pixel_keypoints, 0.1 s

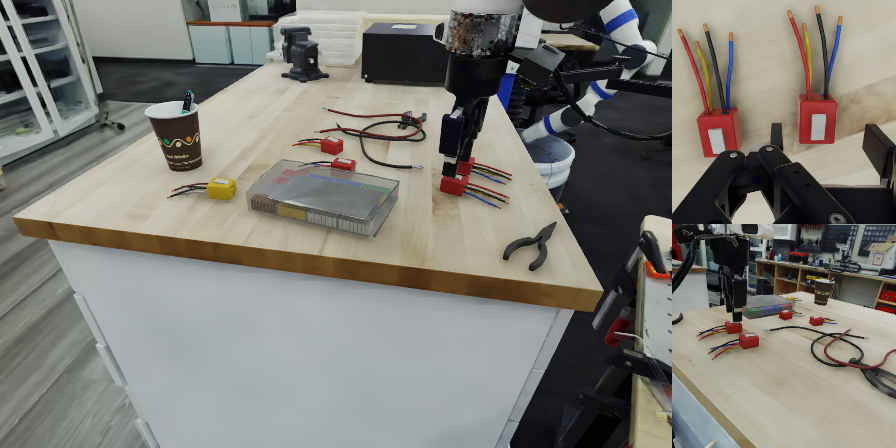R 194 -96 614, 0 83 56, -55 47 -69, 62. Camera 312, 0 -83 -56

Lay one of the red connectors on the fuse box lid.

R635298500628401497612426502
